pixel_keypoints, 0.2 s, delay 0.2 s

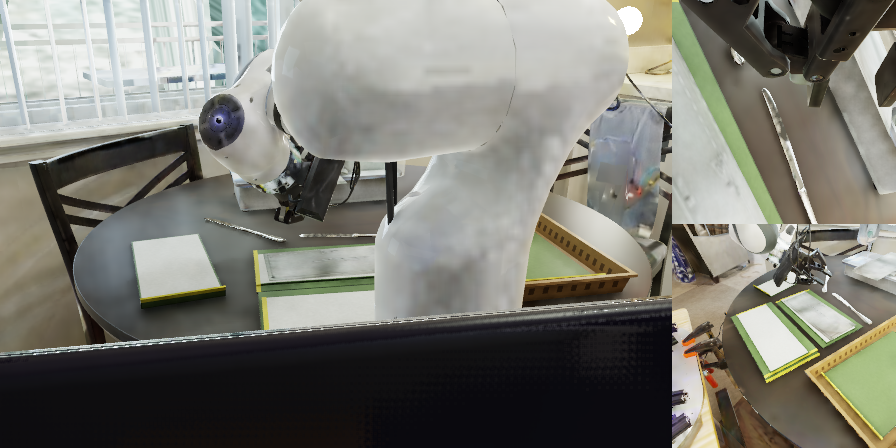R -41 -45 1093, 30 25 92, 33 -93 14, 36. Camera 433, 0 -94 -34

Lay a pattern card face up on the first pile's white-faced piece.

R466427560482468561487420557
